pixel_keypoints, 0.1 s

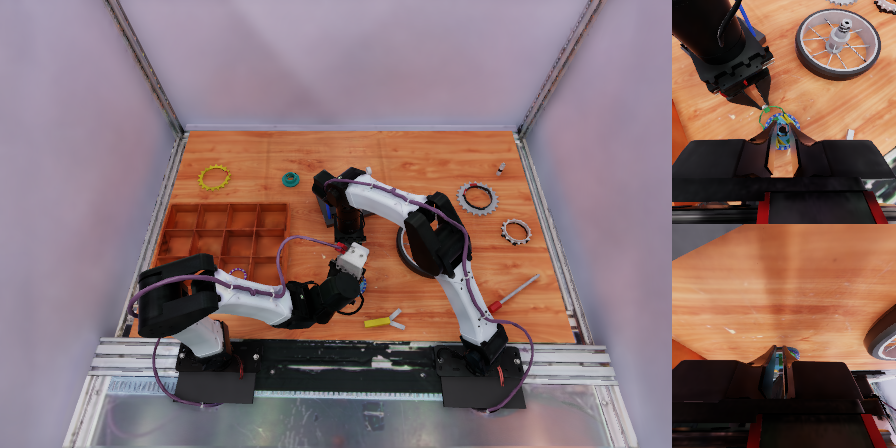R 37 84 1006, 5 58 81, 100 -4 -3, 11. L 45 126 939, 47 -44 77, 85 44 -27, 20. Camera 936, -2 -51 -86

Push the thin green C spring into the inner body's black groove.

R514509500511547500518547500 L495617501521577504514572498
